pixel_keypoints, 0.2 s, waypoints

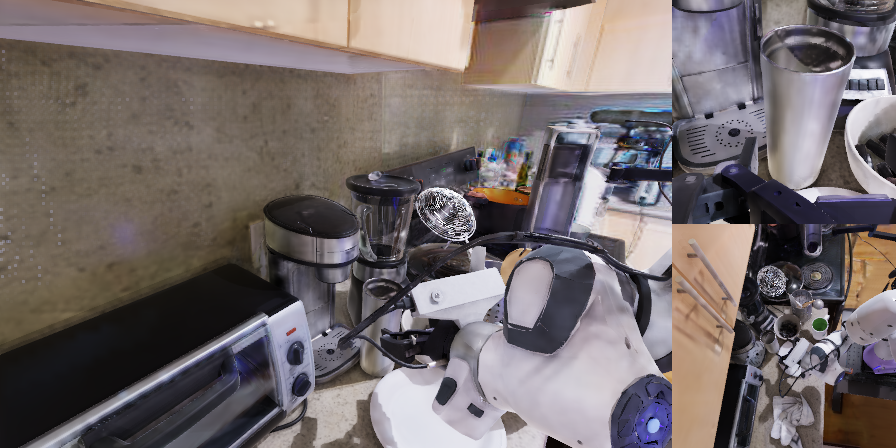R 124 181 567, -32 9 94, 94 -11 33, 87. Camera 524, 1 -93 -36

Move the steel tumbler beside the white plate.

R607682537537666531589647529
